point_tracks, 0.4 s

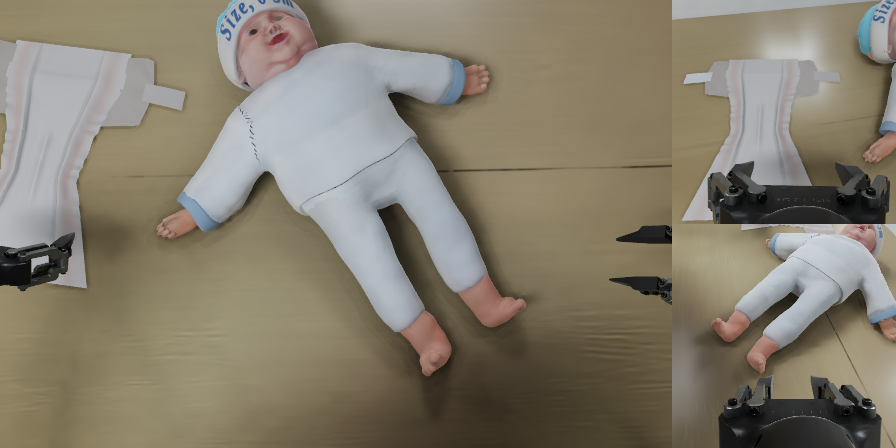R 295 37 835, -61 5 79, 24 -94 24, 41. L -336 6 904, 11 -33 94, 98 16 -6, 89. Camera 948, 0 -33 -94
0: (740.7, 259.2, 0.740)
1: (618.7, 289.0, 0.828)
2: (627.9, 232.4, 0.842)
10: (-23.2, 271.2, 0.792)
11: (81.0, 237.4, 0.901)
12: (-13.3, 221.4, 0.908)

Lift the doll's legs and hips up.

0: (711.3, 220.1, 0.744)
1: (604.5, 268.0, 0.832)
2: (599.1, 233.9, 0.842)
10: (-25.1, 233.9, 0.810)
11: (73.0, 211.0, 0.922)
12: (-14.1, 197.9, 0.927)
